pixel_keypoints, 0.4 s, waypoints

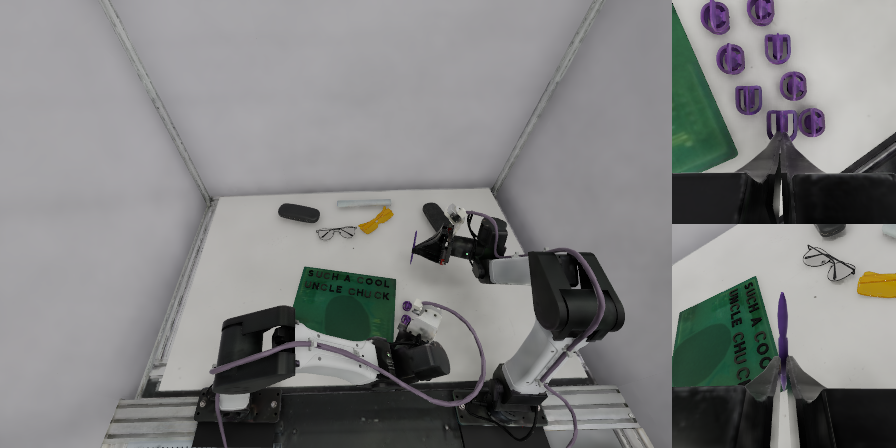R 233 70 836, -92 -21 34, 40 -46 80, 6. L 198 309 737, 48 -9 88, 84 35 -42, 1. Camera 825, -3 -65 -76

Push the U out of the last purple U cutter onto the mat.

R624552500579539504581534496 L559724520572688524567685519
